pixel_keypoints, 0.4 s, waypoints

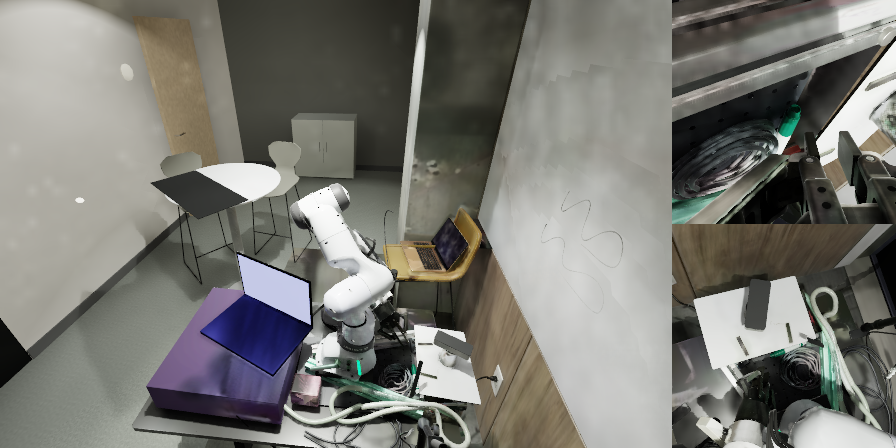R 258 447 1212, 54 84 -11, 84 -54 -4, 21. Camera 1091, 0 -86 -51

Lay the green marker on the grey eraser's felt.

R553650498563698494575690482
